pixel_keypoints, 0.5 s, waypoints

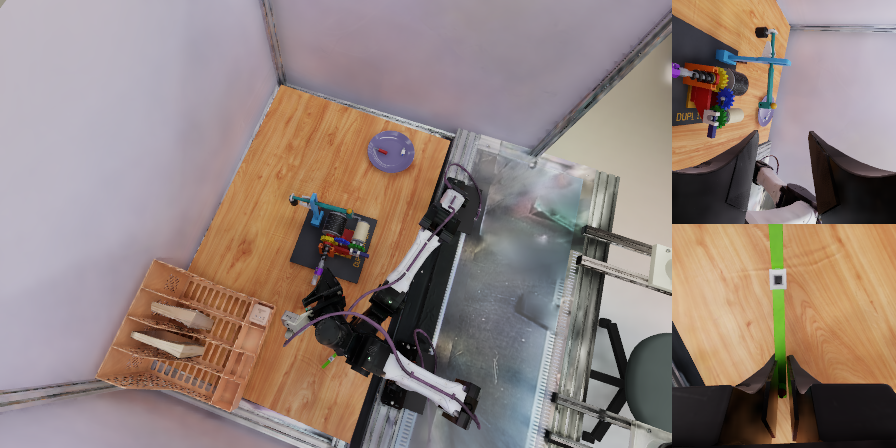R 36 366 1232, -54 69 47, -70 -69 21, 9. L -27 142 1027, -44 -66 60, -7 -65 -76, 47. Camera 1349, 0 -30 -95

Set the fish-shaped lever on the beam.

R534642501514679502509672501 L504627539497561556506583547
